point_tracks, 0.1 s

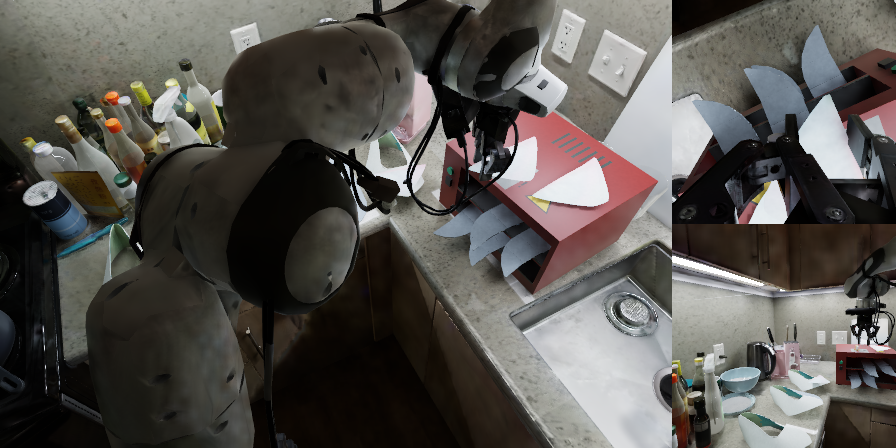R 269 -106 815, 9 60 79, -6 -79 61, 41. Camera 862, -10 -61 -79
0: (495.6, 114.2, 0.719)
1: (487.0, 178.3, 0.796)
2: (478.5, 154.8, 0.833)

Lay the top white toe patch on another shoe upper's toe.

0: (466.2, 115.3, 0.725)
1: (458.8, 171.4, 0.813)
2: (456.6, 163.3, 0.826)
